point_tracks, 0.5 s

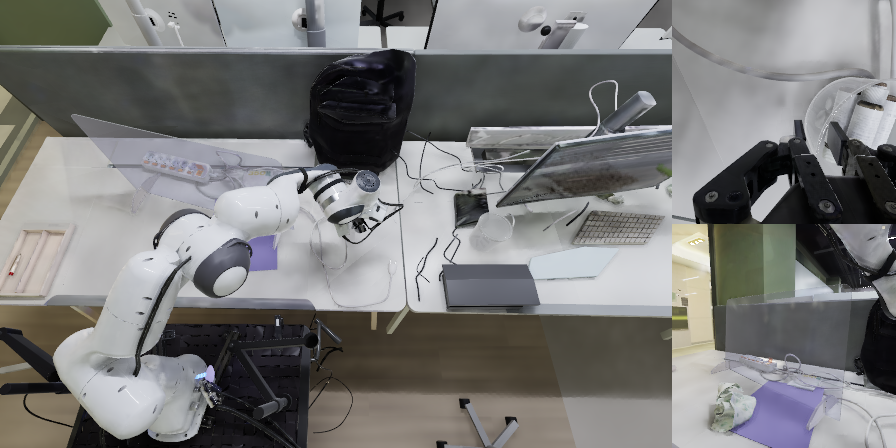R 63 -5 1163, -8 33 94, -37 -89 28, 28. Camera 1106, -1 -44 -90
0: (357.4, 211.0, 1.050)
1: (355.3, 228.4, 1.156)
2: (350.5, 217.2, 1.169)

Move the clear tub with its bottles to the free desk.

0: (359.0, 210.6, 1.055)
1: (355.9, 224.1, 1.166)
2: (353.8, 219.3, 1.171)
